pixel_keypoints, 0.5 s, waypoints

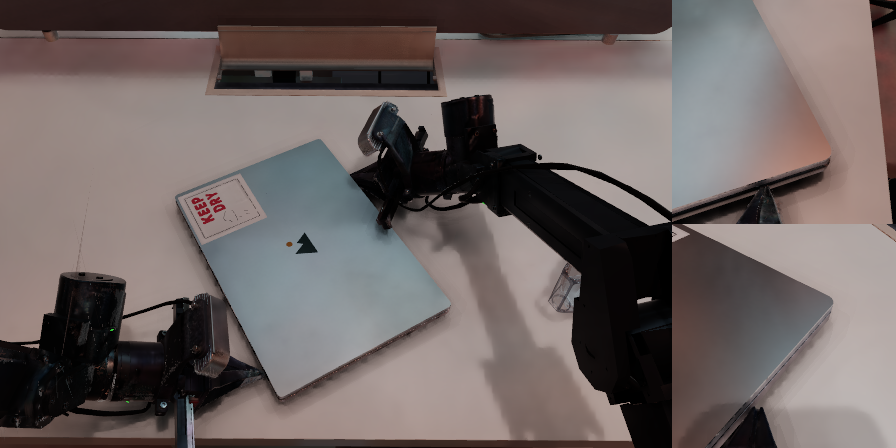R 29 -64 797, -82 1 57, 37 -74 55, 0. L -91 164 615, 88 15 45, 18 77 -61, 0. Camera 603, 0 -61 -79

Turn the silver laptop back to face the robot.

R580423503501436501506421501 L340706511451730505450705505
